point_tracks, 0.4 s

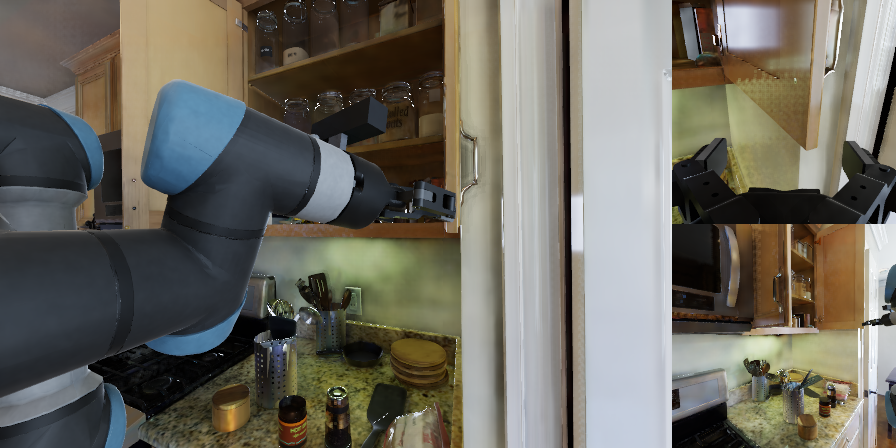R 110 -13 368, 75 16 64, 65 0 -76, 85. Camera 518, -1 -100 0
0: (353.8, 194.0, 0.291)
1: (386.2, 215.4, 0.407)
2: (454.5, 213.1, 0.328)

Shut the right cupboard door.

0: (364.3, 198.0, 0.303)
1: (392.8, 217.6, 0.420)
2: (460.2, 216.0, 0.340)
